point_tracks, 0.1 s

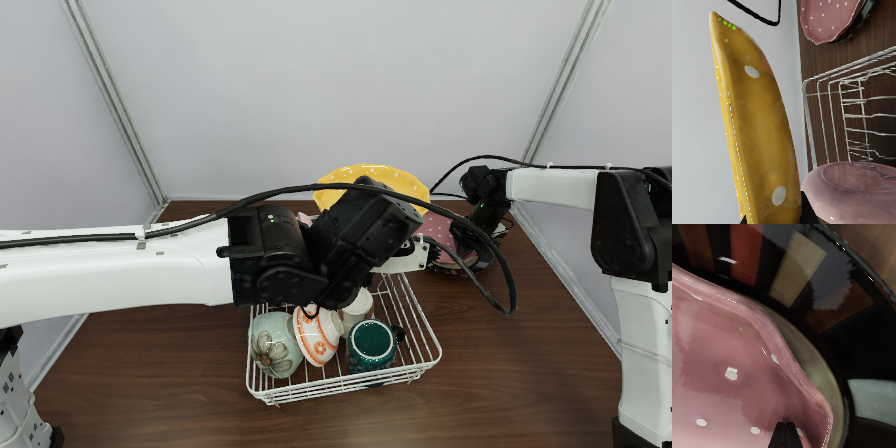R 318 78 772, -7 65 75, 40 71 -58, 0. L 40 7 469, 24 -25 94, -9 96 28, 16. Camera 582, 0 -77 -63
0: (481.9, 223.7, 0.682)
1: (458.9, 251.7, 0.778)
2: (463.9, 257.8, 0.766)
10: (345.7, 256.1, 0.356)
11: (360.4, 239.8, 0.474)
12: (363.1, 217.3, 0.463)

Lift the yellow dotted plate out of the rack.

0: (489.3, 227.1, 0.664)
1: (464.1, 254.1, 0.762)
2: (469.2, 260.5, 0.751)
10: (345.6, 256.1, 0.356)
11: (361.0, 234.8, 0.471)
12: (362.5, 222.4, 0.466)
